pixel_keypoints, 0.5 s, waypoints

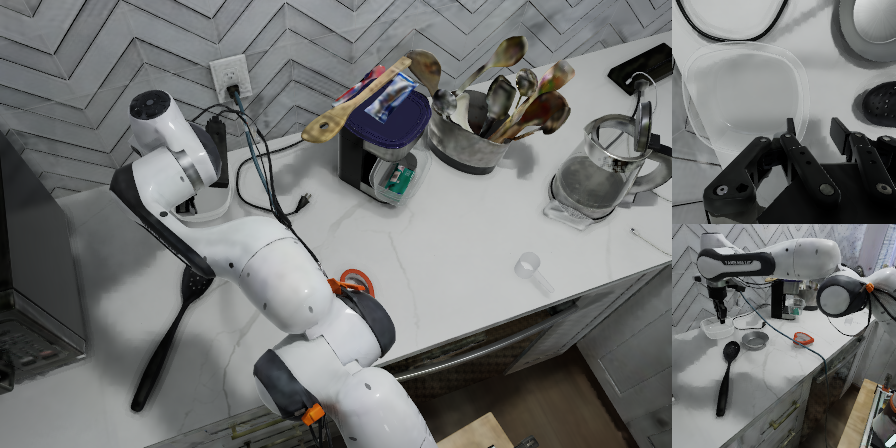R -313 -48 1210, -2 42 91, 12 90 -41, 42. Camera 1138, 0 -50 -87

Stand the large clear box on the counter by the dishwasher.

R342424502356448501356482503
